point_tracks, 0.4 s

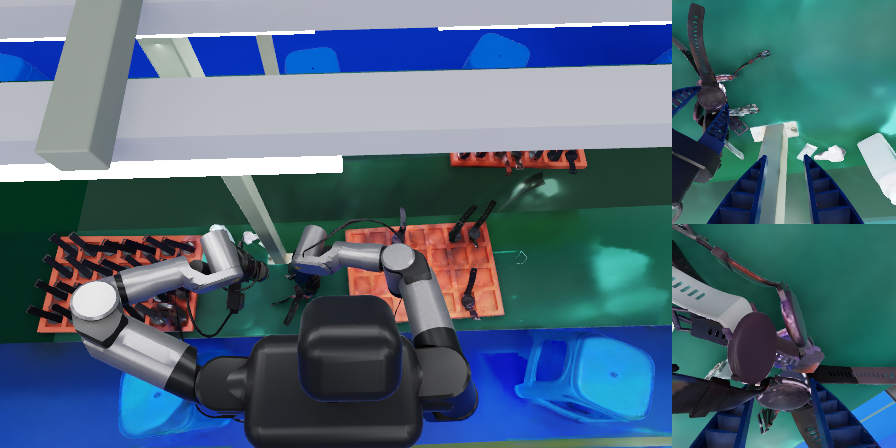R -115 212 1299, -12 48 87, 65 70 -30, 44. L -244 149 1167, 6 25 97, -99 -11 9, 30. Camera 1344, -1 -35 -94
0: (303.3, 274.5, 1.195)
1: (295.6, 280.6, 1.309)
2: (307.5, 295.2, 1.290)
10: (242.7, 268.1, 1.051)
11: (246.3, 272.8, 1.170)
12: (262.6, 274.9, 1.165)

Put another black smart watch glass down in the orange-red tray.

0: (302.8, 272.0, 1.167)
1: (299.2, 283.6, 1.274)
2: (303.0, 288.2, 1.268)
10: (242.9, 268.1, 1.051)
11: (246.3, 272.8, 1.169)
12: (262.8, 274.9, 1.165)
